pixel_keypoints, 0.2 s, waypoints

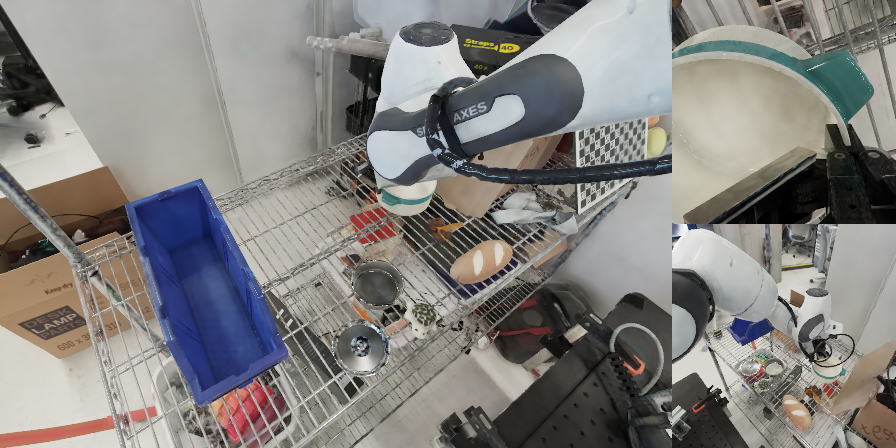R 94 -78 742, -6 48 88, -97 18 -16, 3. Camera 583, 2 -65 -76

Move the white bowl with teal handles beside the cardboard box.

R553395527545448522538450523
